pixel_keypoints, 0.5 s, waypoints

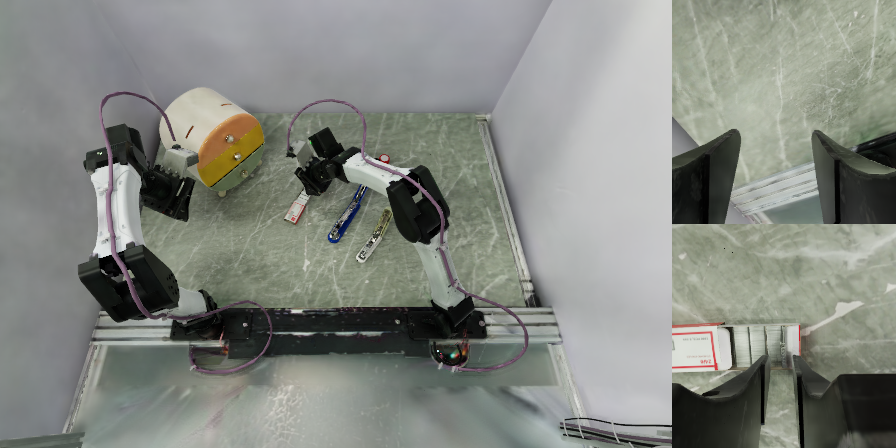R -81 -108 1073, -61 13 78, 44 -76 47, 18. L -395 -31 866, 14 18 97, 91 36 -20, 52. Camera 936, 1 -46 -89

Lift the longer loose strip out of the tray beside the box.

R499431481472449483479432484 L309463500355490499329473501
